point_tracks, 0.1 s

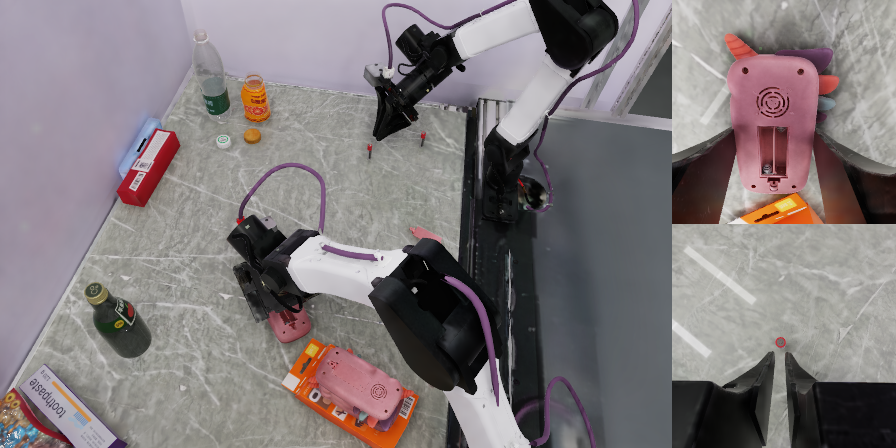R 91 -196 1105, -74 63 21, -46 -72 52, 11. L -98 142 920, -20 22 95, 88 -38 27, 67. Camera 850, 1 -59 -81
0: (421.5, 94.6, 1.079)
1: (381.8, 137.4, 1.096)
2: (374.4, 128.3, 1.113)
10: (288.8, 297.3, 0.806)
11: (303.1, 293.1, 0.932)
12: (258.8, 313.5, 0.908)

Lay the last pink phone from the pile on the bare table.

0: (421.5, 94.6, 1.079)
1: (381.7, 137.3, 1.097)
2: (374.5, 128.4, 1.112)
10: (292.5, 290.8, 0.789)
11: (300.0, 293.3, 0.910)
12: (275.1, 302.2, 0.900)
